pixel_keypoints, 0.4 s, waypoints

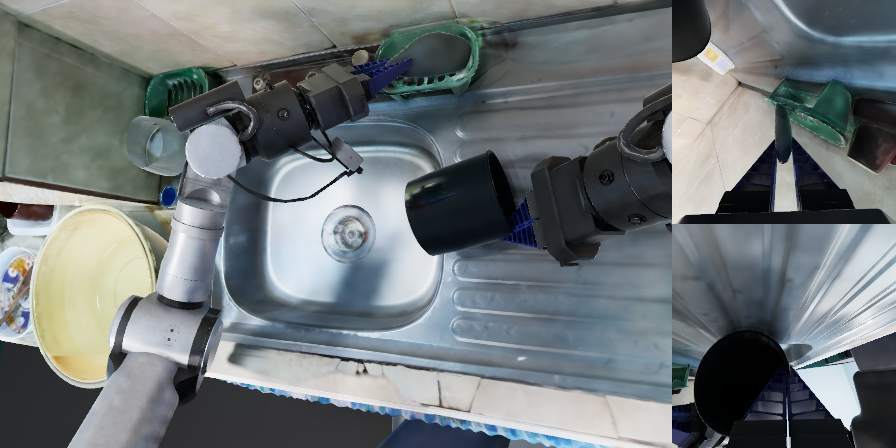R 221 14 611, -29 28 91, 11 96 -26, 4. L 92 -221 648, 91 -40 11, -31 -47 83, 21. Camera 696, -42 -9 -90

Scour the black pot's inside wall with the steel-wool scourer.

R743473506672507503674528505 L487307500563258486570262514
